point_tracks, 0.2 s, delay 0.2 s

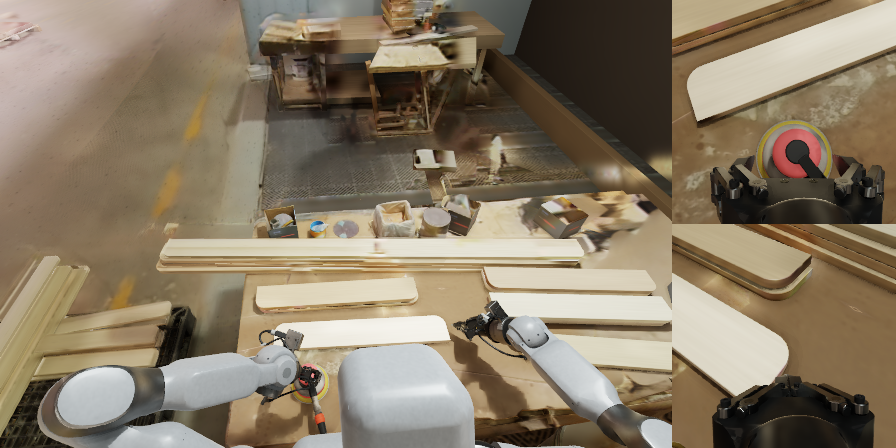R 411 355 1219, -39 19 90, 77 -46 44, 0. L -96 443 1044, 15 41 90, 94 22 -25, 87. Camera 1164, -2 -71 -71
0: (479.2, 327.9, 1.111)
1: (451.2, 326.9, 1.214)
2: (454.8, 323.5, 1.223)
10: (293.7, 370.1, 0.936)
11: (320.6, 377.2, 1.030)
12: (287.8, 365.7, 1.058)

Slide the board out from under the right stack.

0: (479.2, 327.8, 1.111)
1: (451.2, 326.8, 1.214)
2: (454.8, 323.5, 1.223)
10: (292.2, 369.9, 0.930)
11: (319.9, 376.0, 1.025)
12: (286.8, 364.4, 1.053)
